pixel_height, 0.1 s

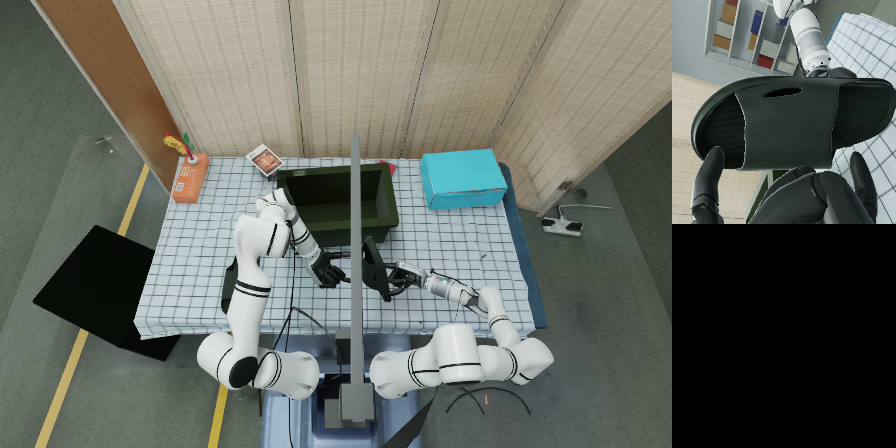R 145 1130 375, -90 -32 -31, -41 34 85, 86, tips -28 78 135, -38 147 143, -34 80 86, -46 80 70, -60 81 55. L 46 1026 384, 94 19 28, -9 93 -35, 102, tips 38 66 139, 46 158 140, 45 79 82, 56 80 65, 68 77 50. Camera 1277, 0 89 46, 100 1 0

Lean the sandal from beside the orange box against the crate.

R384284146500500500455t500499501i500500500 L355269248502506498500
